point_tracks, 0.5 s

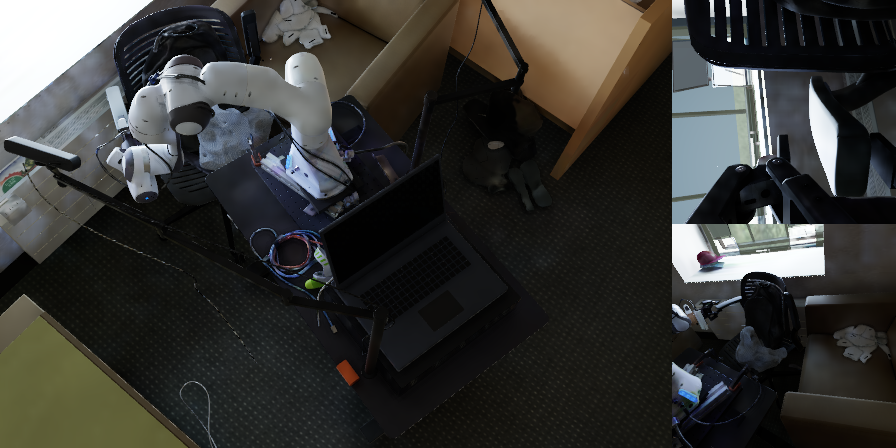R -723 -340 2261, -38 -75 53, 2 57 82, 60. Camera 1856, 1 -45 -90
0: (131.6, 148.5, 2.197)
1: (120.5, 115.8, 2.228)
2: (127.0, 132.1, 2.294)

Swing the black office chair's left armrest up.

0: (130.4, 149.0, 2.211)
1: (121.9, 122.2, 2.265)
2: (124.1, 127.5, 2.286)
